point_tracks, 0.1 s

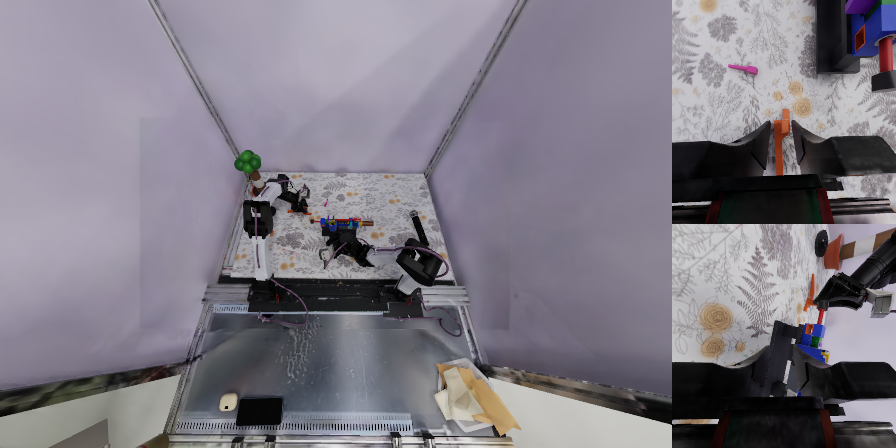R -25 79 992, -74 -14 66, -18 -90 -40, 40. L -169 -90 1113, 79 30 54, 0 87 -49, 33. Camera 972, 0 -50 -87
0: (349.8, 244.7, 0.914)
1: (332.3, 244.7, 1.004)
2: (330.0, 234.4, 0.980)
10: (286.6, 200.3, 1.048)
11: (305.8, 212.1, 1.100)
12: (306.5, 204.2, 1.126)

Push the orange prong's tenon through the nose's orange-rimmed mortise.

0: (349.8, 244.7, 0.914)
1: (332.2, 244.7, 1.004)
2: (330.0, 234.3, 0.980)
10: (287.4, 202.5, 1.057)
11: (306.3, 214.3, 1.107)
12: (307.1, 206.7, 1.134)
